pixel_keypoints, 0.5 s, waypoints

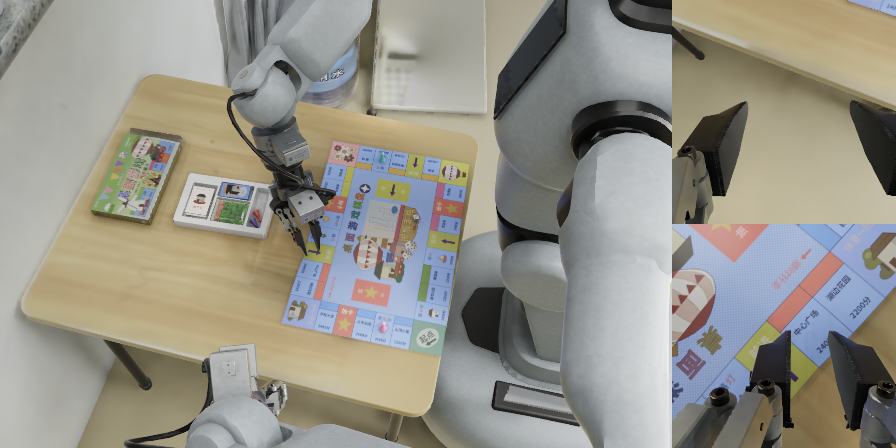R -44 42 1193, 22 82 53, -89 39 -24, 23. L -125 237 977, -6 3 100, 99 -11 7, 62. Camera 1101, -1 -52 -86

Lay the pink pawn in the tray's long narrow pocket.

R518523522553614467528629468 L409772500440737500389748500
